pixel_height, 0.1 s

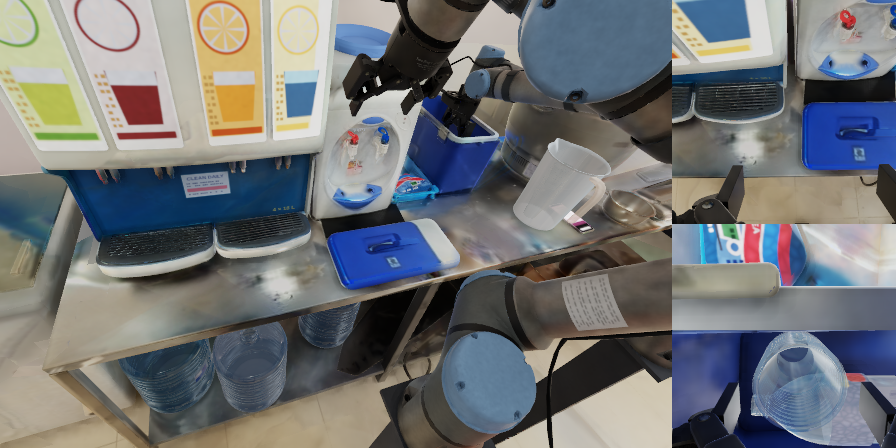R 501 570 1096, -9 99 -4, -33 1 94, 80. L 98 228 509, -16 88 45, 95 1 32, 87. Camera 765, 9 69 72, 99 -12 0

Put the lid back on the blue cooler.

R449139199501500500501 L378111537500500500501
